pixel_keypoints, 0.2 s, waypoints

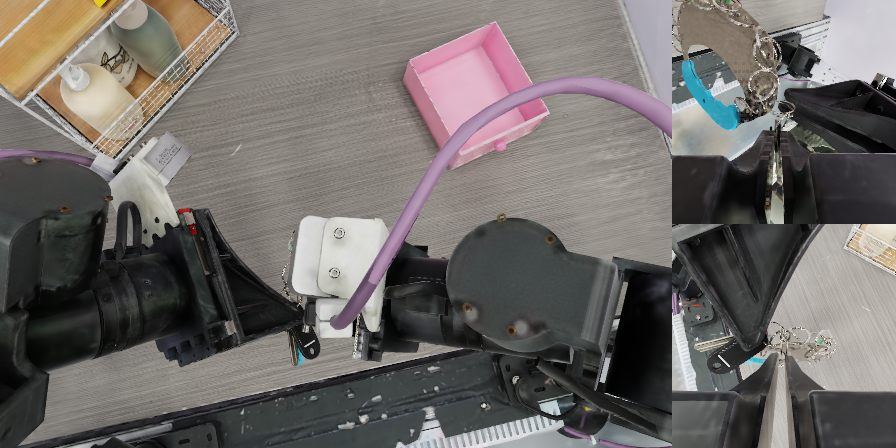R -13 57 417, -88 -2 48, 12 -97 19, 9. L -46 70 404, 67 -12 73, 65 -38 -66, 4. Camera 764, 0 -18 -98

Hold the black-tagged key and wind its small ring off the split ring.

R626620505483630502487571505 L303698498452624501438634494
